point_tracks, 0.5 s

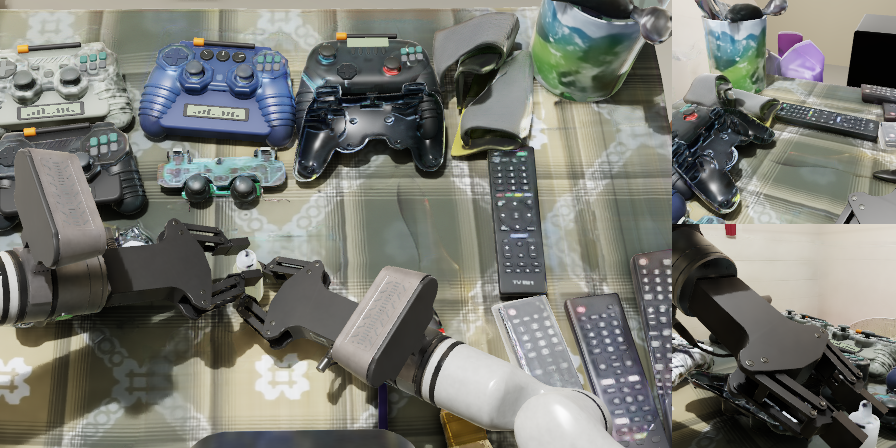R -81 57 910, -80 -31 51, 54 -75 39, 27. L -88 35 866, 79 -7 61, 37 84 -39, 26. Camera 873, 3 -43 -90
0: (352.4, 329.8, 0.849)
1: (236.5, 302.3, 0.901)
2: (264.5, 264.6, 0.919)
10: (116.7, 276.2, 0.793)
11: (248.2, 284.7, 0.857)
12: (231.0, 240.7, 0.875)

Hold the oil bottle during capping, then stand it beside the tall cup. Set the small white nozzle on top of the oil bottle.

0: (352.6, 329.5, 0.849)
1: (244.7, 291.2, 0.906)
2: (256.7, 275.0, 0.914)
10: (125.0, 270.1, 0.781)
11: (250.9, 282.5, 0.855)
12: (230.5, 240.0, 0.874)
